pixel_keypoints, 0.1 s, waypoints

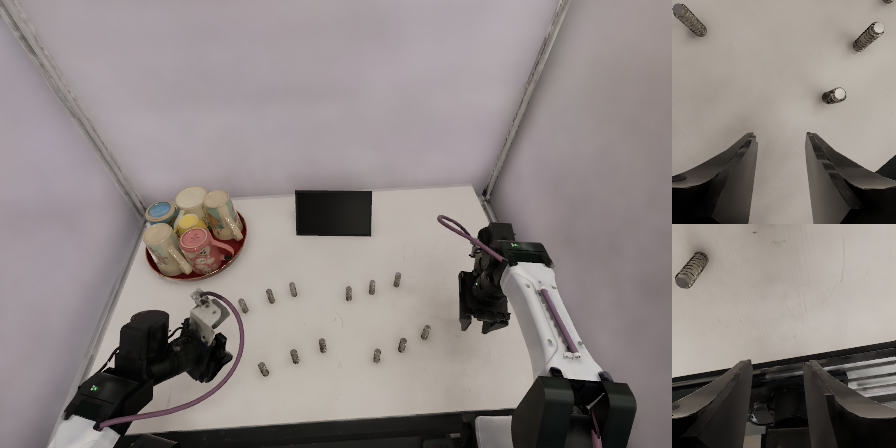R 295 214 755, 5 53 85, 98 11 -13, 39. L -238 264 743, 49 -5 87, 79 44 -42, 36. Camera 859, -3 -66 -75

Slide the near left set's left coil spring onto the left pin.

R662624496630643501655646504 L308708490375695477359664487
